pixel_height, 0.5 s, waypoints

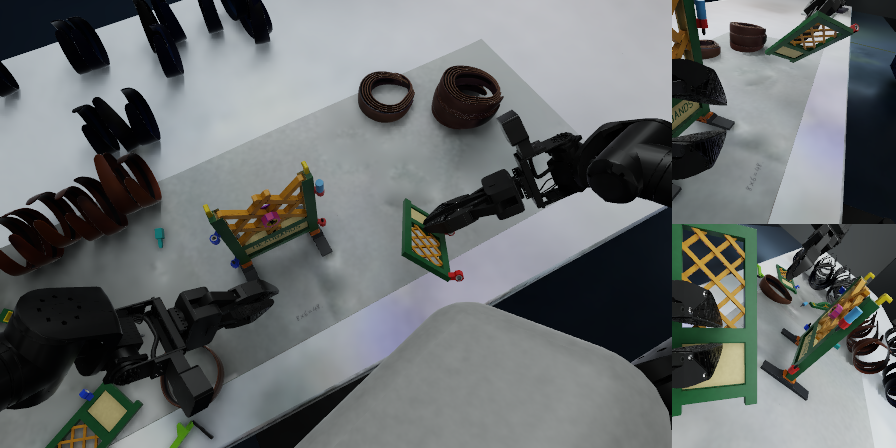R 178 708 288, -85 48 -23, 15 62 77, 16. L -116 705 149, 71 60 37, -39 77 -50, 25. Camera 872, 0 93 38, 100 0 0

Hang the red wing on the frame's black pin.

R349272124510478508484 L270297167501499500499
